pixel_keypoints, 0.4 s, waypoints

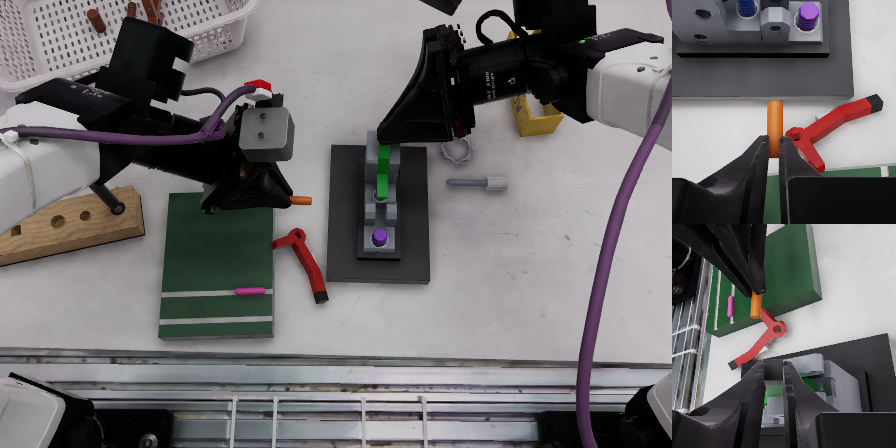R 55 -104 626, -97 18 17, 3 -60 80, 11. L -58 -33 647, 86 24 46, -4 91 -40, 9. Camera 690, -1 -36 -93

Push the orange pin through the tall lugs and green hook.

R663321501551364508550351494 L377361520477417526477394519
